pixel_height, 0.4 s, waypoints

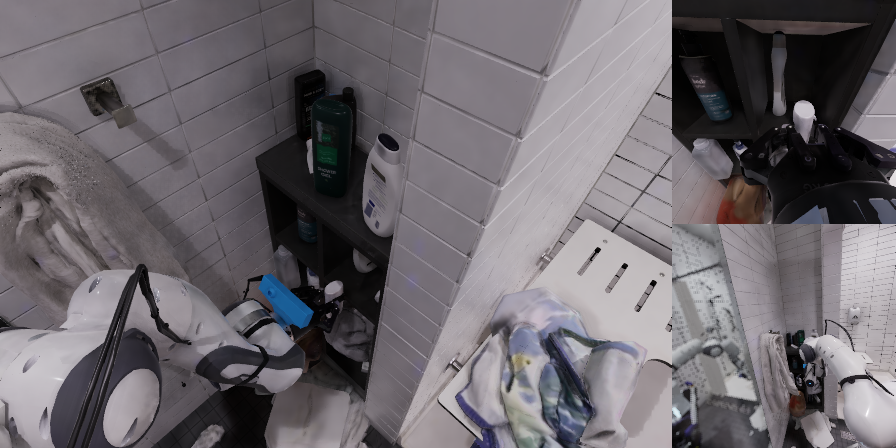R -1 896 535, 68 27 68, 71 -2 -70, 31. Camera 824, 0 76 64, 100 0 0

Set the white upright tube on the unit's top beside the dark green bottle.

R301238087502480501469
